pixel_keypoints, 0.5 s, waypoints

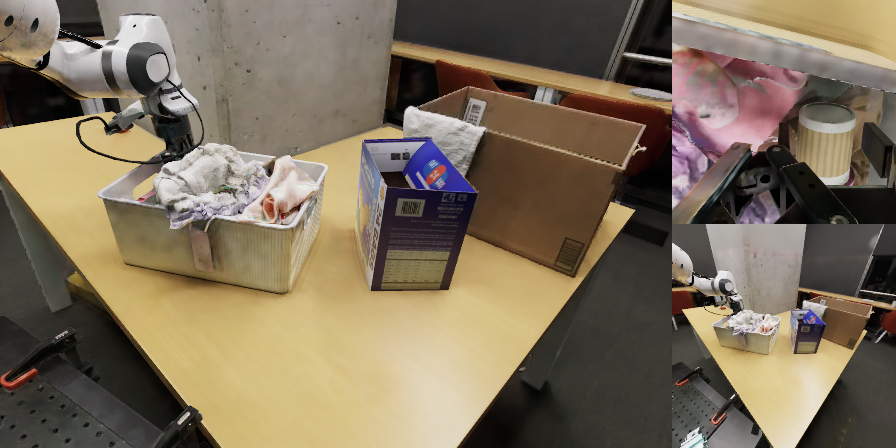R -344 -104 962, 5 82 57, -3 -56 82, 57. Camera 543, 6 -85 -52

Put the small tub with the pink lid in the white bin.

R333308455341405442355374473
